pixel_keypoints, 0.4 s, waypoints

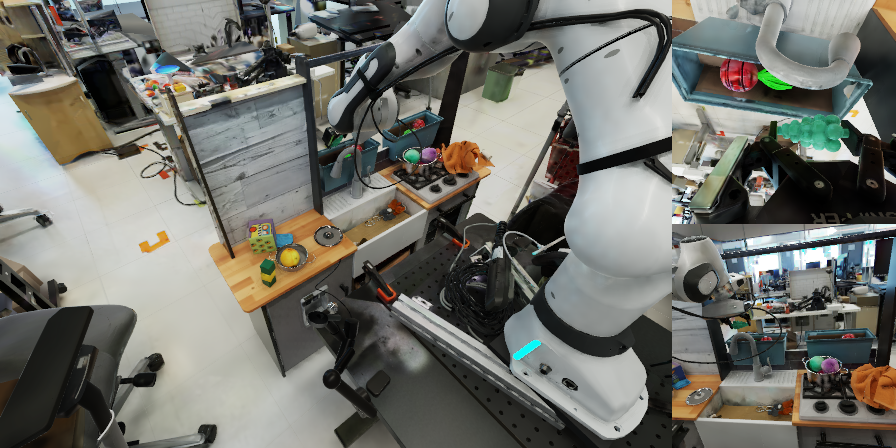R -1 -280 1078, -30 34 89, -71 55 -44, 73. Camera 781, -1 -72 -70

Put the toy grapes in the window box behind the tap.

R504358554501384540491395558
